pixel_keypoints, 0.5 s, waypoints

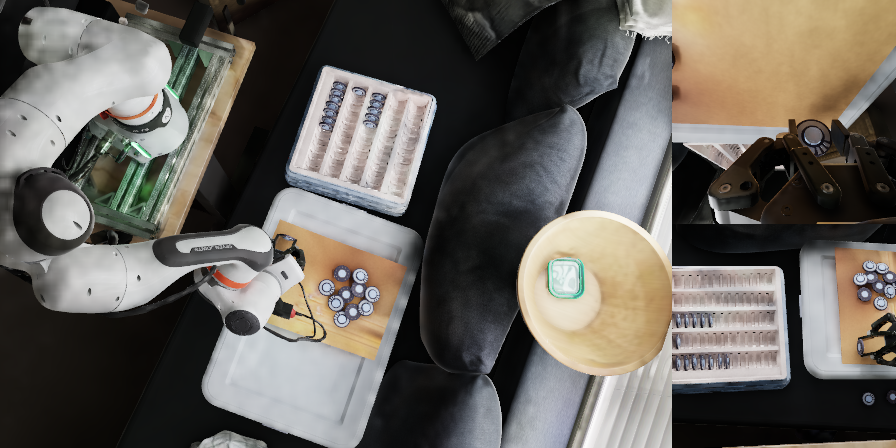R -125 44 1367, 16 -44 88, -95 -30 3, 41. Camera 1200, 0 -22 -98

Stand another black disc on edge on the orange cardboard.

R438561503455527503447523502
